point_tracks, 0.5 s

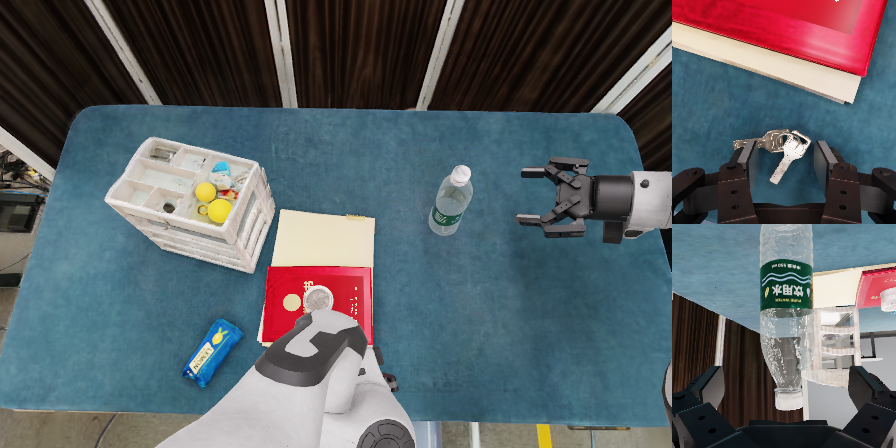R 331 -51 729, -89 -7 46, -26 89 -37, 85. L 36 303 783, -6 15 99, 97 -24 9, 40. Camera 859, 0 -35 -94
0: (602.5, 198.0, 0.674)
1: (525.2, 170.2, 0.748)
2: (519.5, 221.6, 0.710)
10: (362.9, 400.3, 0.665)
11: (370.2, 378.5, 0.786)
12: (339.9, 387.3, 0.781)

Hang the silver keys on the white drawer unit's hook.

0: (602.4, 198.1, 0.674)
1: (525.1, 170.2, 0.748)
2: (519.5, 221.7, 0.710)
10: (363.6, 400.1, 0.661)
11: (361.1, 381.4, 0.780)
12: (350.9, 384.4, 0.778)
